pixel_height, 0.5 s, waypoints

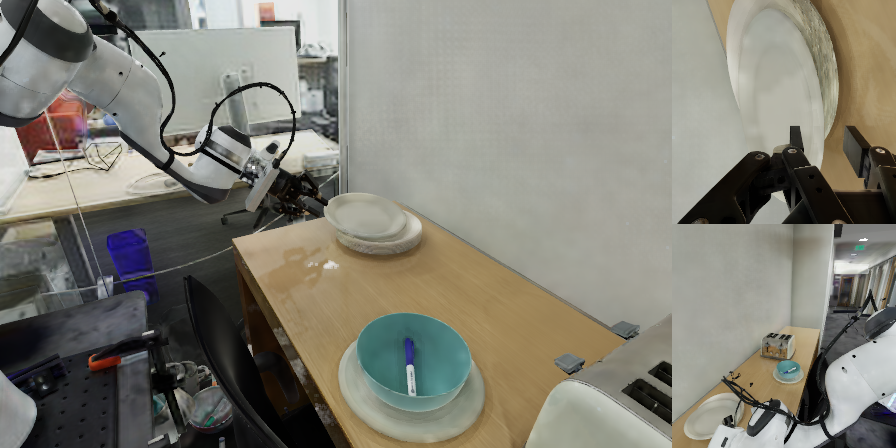R -48 438 953, 83 56 -2, -55 83 11, 38. Camera 514, -1 46 89, 100 1 0

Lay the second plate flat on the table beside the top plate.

R328210062500499497500
